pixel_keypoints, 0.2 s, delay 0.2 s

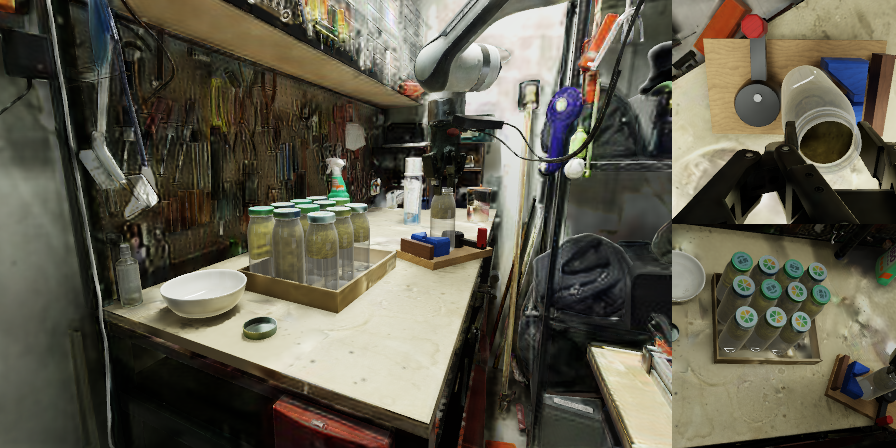R 276 -85 847, 4 98 19, -85 13 -52, 47. Camera 262, -1 -98 -19

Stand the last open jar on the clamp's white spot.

R609379496610452485604452510
